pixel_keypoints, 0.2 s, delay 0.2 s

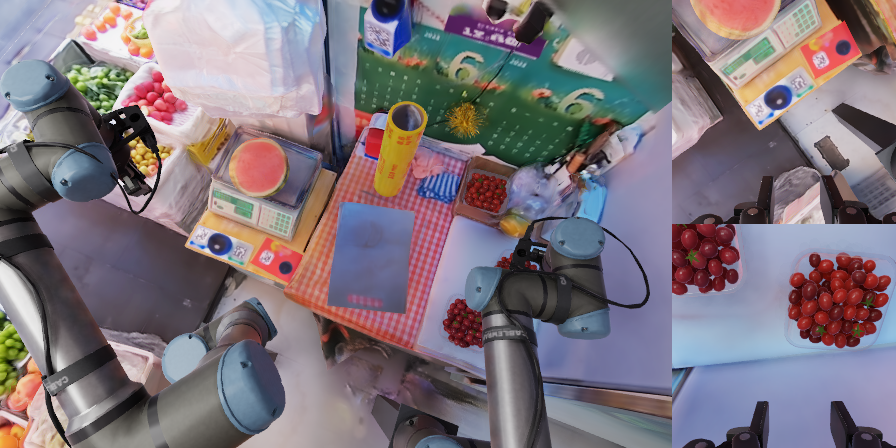R 503 155 886, 30 42 86, 45 -86 26, 44. L -411 -86 792, 1 33 95, 55 79 -27, 33. Camera 1126, 0 -34 -94

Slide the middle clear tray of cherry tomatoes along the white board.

R716584588707626572711587577 L208399506256456505243426505
